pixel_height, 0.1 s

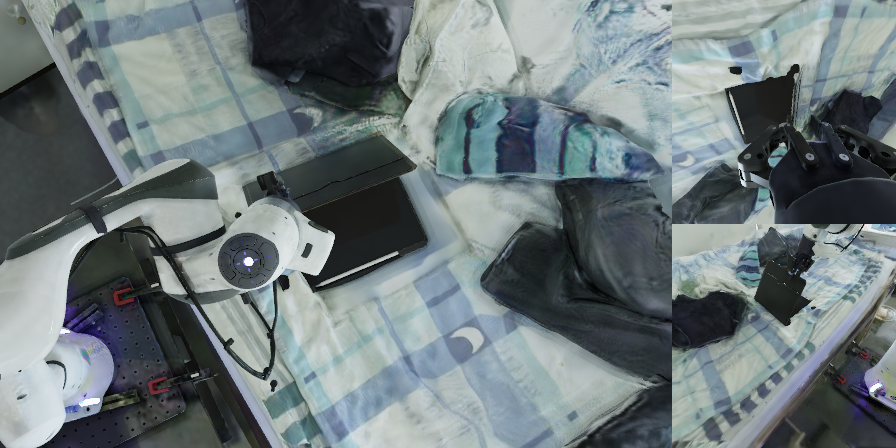R -74 1172 250, 7 92 39, -35 -35 87, 37. Camera 1353, 0 98 18, 100 0 0

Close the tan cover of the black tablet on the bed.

R294226156515500503501
